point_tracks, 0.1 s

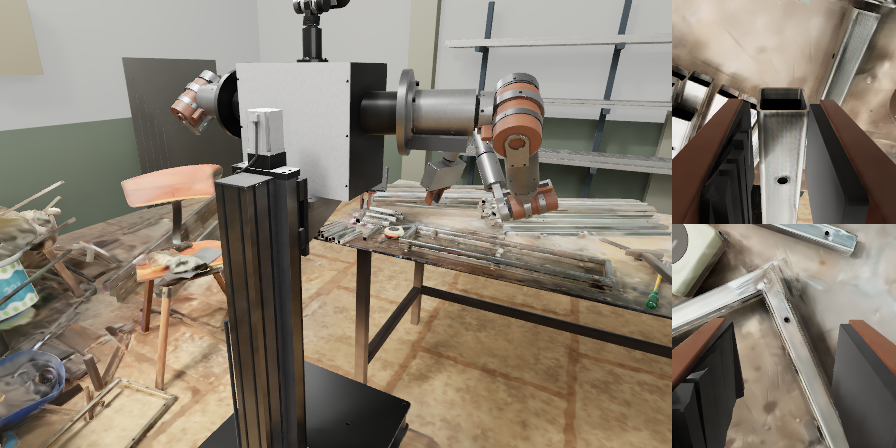R 332 -84 1413, -20 78 59, 80 -21 56, 31. L 106 -67 1492, -6 98 16, 97 10 -24, 16. Camera 557, 0 -94 -35
0: (445.0, 169.5, 1.342)
1: (427.4, 200.8, 1.398)
2: (437.3, 198.2, 1.427)
10: (367.6, 172.4, 1.473)
11: (370.0, 206.1, 1.488)
12: (360.3, 205.2, 1.497)

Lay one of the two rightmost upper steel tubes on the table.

0: (433.2, 167.9, 1.360)
1: (416.3, 198.8, 1.417)
2: (426.2, 196.3, 1.445)
10: (377.3, 170.9, 1.488)
11: (380.1, 203.8, 1.508)
12: (374.8, 204.0, 1.505)
